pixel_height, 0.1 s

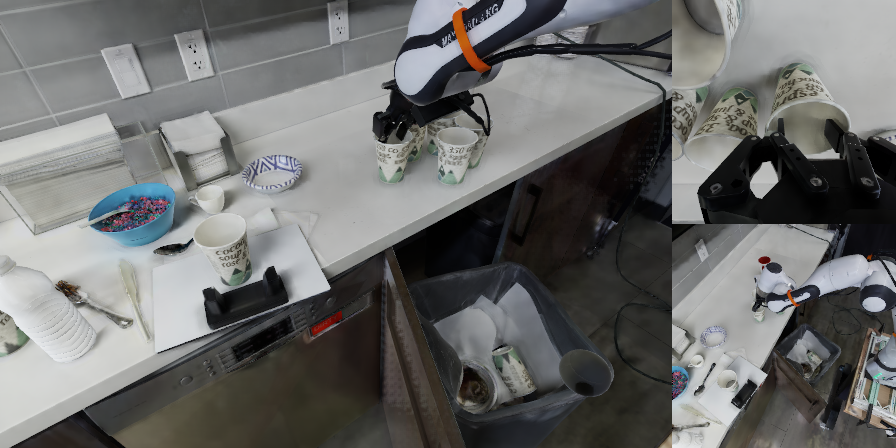R 101 412 777, -21 93 31, -83 0 -56, 53. Camera 517, -4 65 76, 100 7 0

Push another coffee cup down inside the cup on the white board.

R392139106500500500501
